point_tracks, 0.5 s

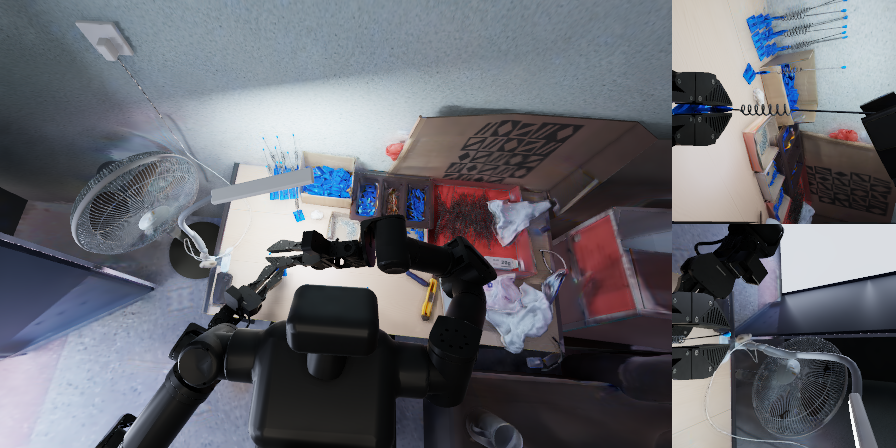R -175 86 914, -88 9 46, 9 -93 36, 18. L -183 142 1073, 55 -61 57, 81 55 -19, 8. Camera 1157, 1 -34 -94
0: (309.2, 252.7, 0.859)
1: (271.5, 261.6, 0.908)
2: (273.7, 248.4, 0.921)
10: (253.9, 295.0, 1.005)
11: (282.8, 270.3, 1.071)
12: (276.1, 265.3, 1.076)

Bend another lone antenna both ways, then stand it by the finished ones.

0: (308.5, 251.6, 0.854)
1: (270.1, 261.4, 0.900)
2: (272.7, 245.9, 0.916)
10: (253.6, 295.3, 1.010)
11: (281.3, 270.2, 1.078)
12: (276.5, 266.7, 1.082)
